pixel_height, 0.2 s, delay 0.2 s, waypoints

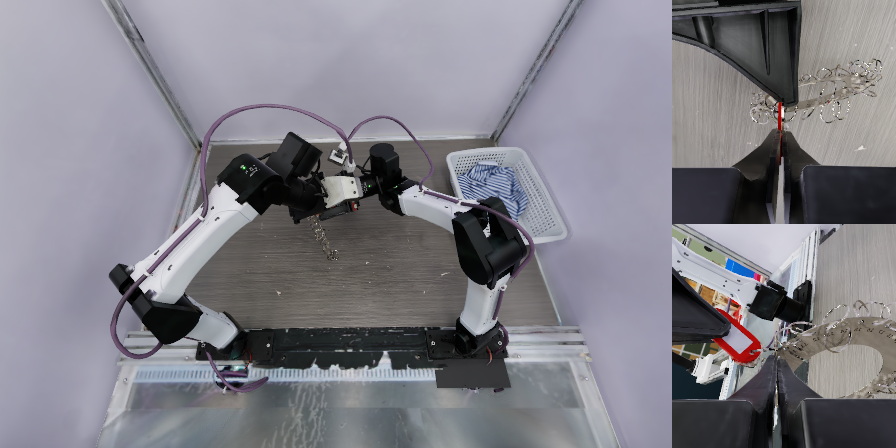R -48 635 391, -95 5 -31, -13 83 55, 2. L -65 587 372, 43 84 33, 20 27 -94, 3. Camera 856, -2 87 49, 100 3 0

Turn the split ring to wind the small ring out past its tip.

R330213217501504499498 L315210272502501498497
